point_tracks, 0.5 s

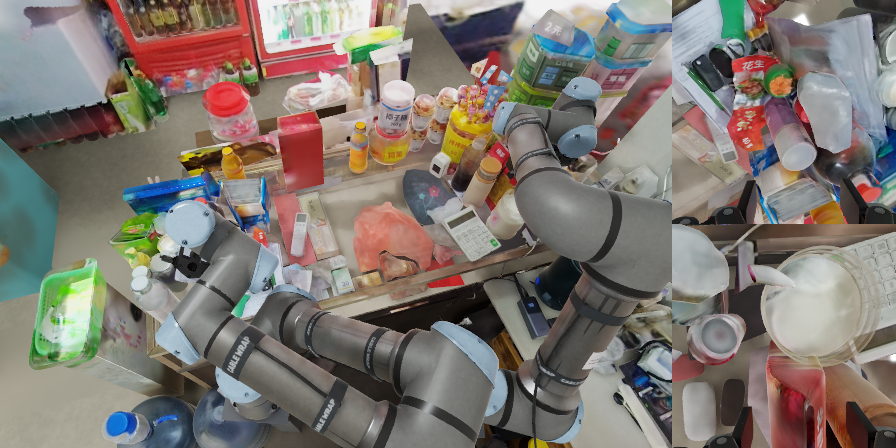R 556 -151 1172, -9 53 84, -97 16 -20, 66. L -277 23 924, -14 8 99, -94 -31 -11, 61. Camera 1097, 1 -52 -85
0: (541.1, 146.3, 1.071)
1: (532.2, 172.3, 1.180)
2: (507.4, 176.1, 1.163)
10: (210.6, 230.4, 0.806)
11: (203.1, 228.2, 0.920)
12: (236.1, 238.8, 0.928)

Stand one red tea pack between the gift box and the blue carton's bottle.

0: (538.5, 149.1, 1.081)
1: (530.1, 174.8, 1.190)
2: (505.4, 178.6, 1.173)
10: (210.6, 230.4, 0.805)
11: (203.0, 228.1, 0.919)
12: (236.1, 238.7, 0.928)
